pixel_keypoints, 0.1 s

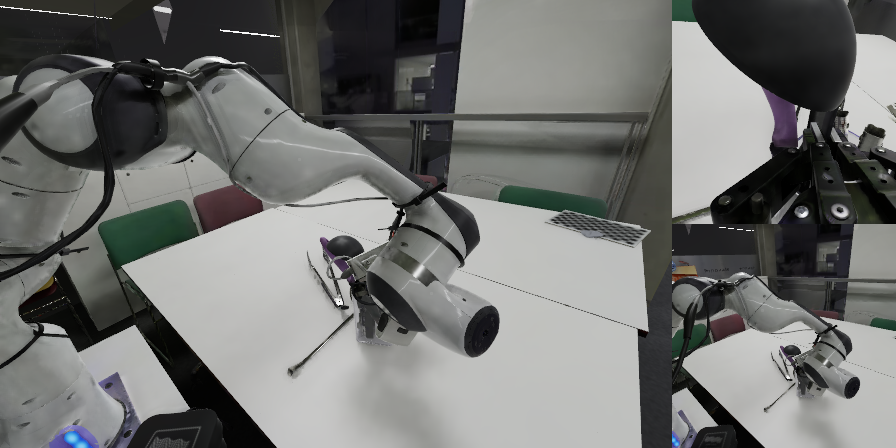R 65 116 681, -35 -6 93, 87 -39 30, 6. Camera 586, -6 -91 -42

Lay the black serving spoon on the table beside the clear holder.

R554591496524575498531570495
